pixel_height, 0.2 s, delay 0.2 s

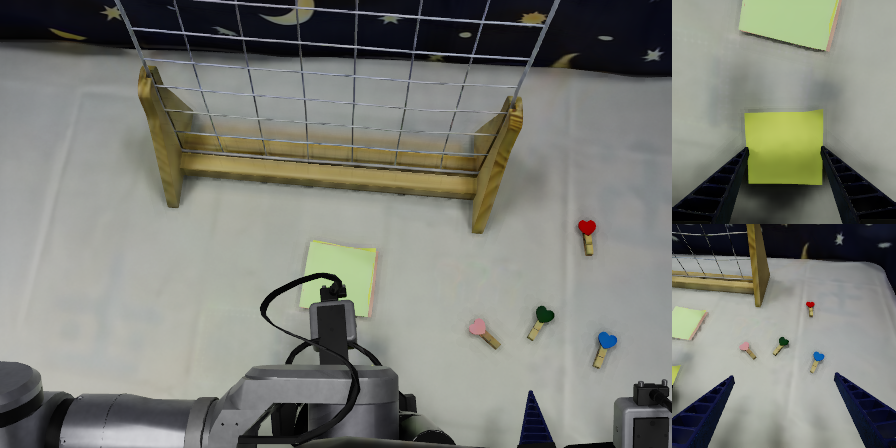R 238 767 94, -6 58 81, 100 0 7, 103. L 6 864 96, -2 96 26, 100 0 9, 74. Camera 876, 0 94 33, 100 0 0

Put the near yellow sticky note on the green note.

L342404038500500500493
